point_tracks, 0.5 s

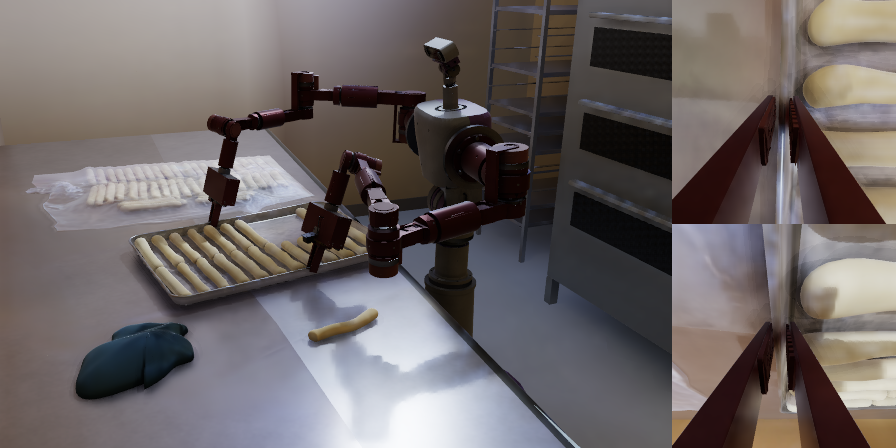R -385 -7 2160, -24 95 19, 51 29 -81, 9. L -62 113 1840, -30 95 12, -49 -26 83, 10. Base. Camera 777, 0 -94 -34
0: (221.3, 185.0, 2.138)
1: (211.5, 220.5, 2.172)
2: (214.8, 223.2, 2.149)
10: (326.0, 223.9, 1.826)
11: (310.2, 264.8, 1.852)
12: (315.4, 268.3, 1.827)
base: (0.000, 0.000, 0.000)

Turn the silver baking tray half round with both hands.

0: (220.7, 187.7, 2.141)
1: (209.5, 222.4, 2.180)
2: (214.7, 226.6, 2.145)
10: (325.3, 226.3, 1.825)
11: (307.8, 266.2, 1.858)
12: (315.1, 271.4, 1.820)
